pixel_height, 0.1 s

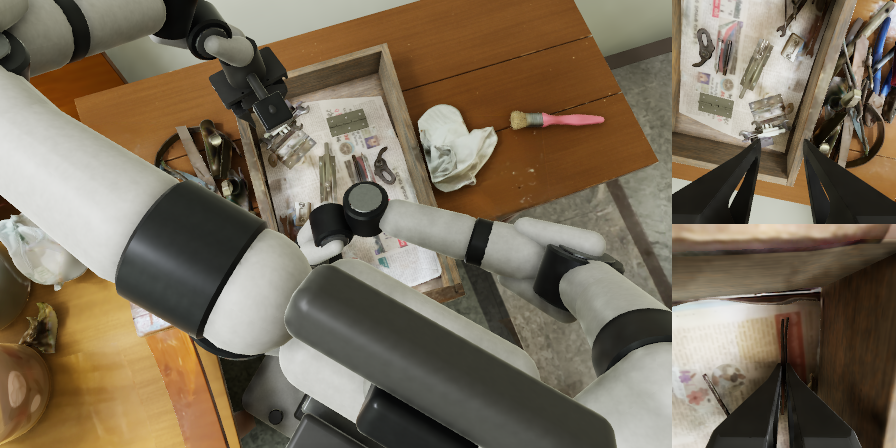R -44 890 125, -4 96 -28, -98 -10 -19, 5. L -116 736 377, 14 97 -21, -86 1 -51, 40. Camera 912, 0 97 26, 100 0 0

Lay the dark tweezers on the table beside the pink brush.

R309283049500499501495 L264114176500500500501
